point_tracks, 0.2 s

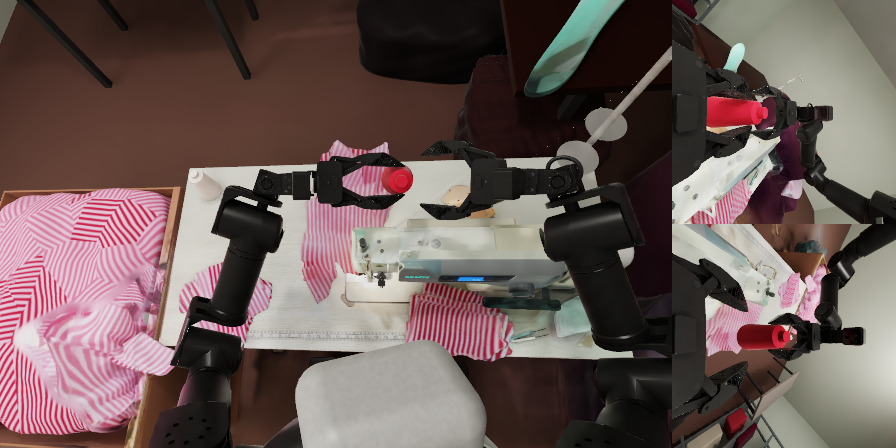R 164 -88 785, -80 -8 60, -2 -99 -15, 92. L 125 -84 757, 100 -2 5, 1 99 15, 50. Camera 1072, -13 -34 -93
0: (478.6, 180.8, 0.713)
1: (417.4, 207.9, 0.793)
2: (418.2, 151.8, 0.776)
10: (338.5, 181.7, 0.751)
11: (400.1, 198.9, 0.763)
12: (400.6, 162.6, 0.752)

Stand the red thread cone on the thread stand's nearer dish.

0: (463.2, 180.7, 0.729)
1: (404.7, 207.5, 0.808)
2: (405.3, 152.5, 0.792)
10: (338.5, 181.7, 0.752)
11: (400.2, 187.9, 0.760)
12: (400.4, 173.8, 0.755)
